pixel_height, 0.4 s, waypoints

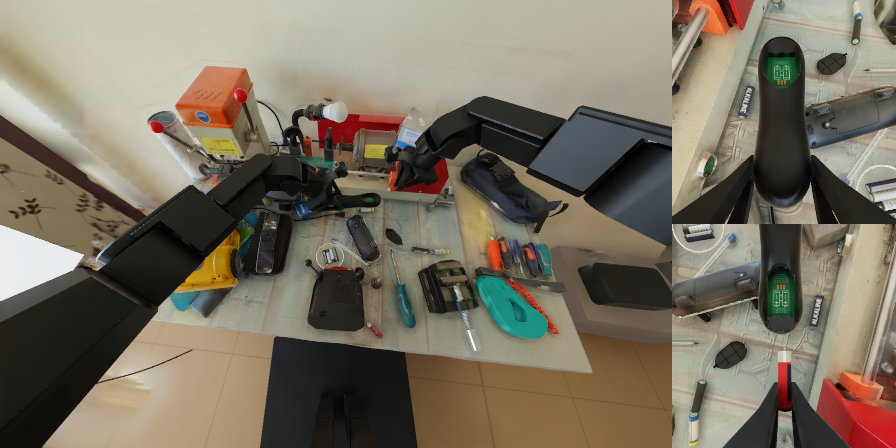R 179 454 377, -36 93 -5, -11 1 99, 9. L 13 498 355, 69 72 7, 10 0 -100, 42. Base. Camera 594, 1 87 49, 100 -1 0

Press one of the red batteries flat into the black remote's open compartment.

R400186140500500500494 L339202096500500500494 B501480486
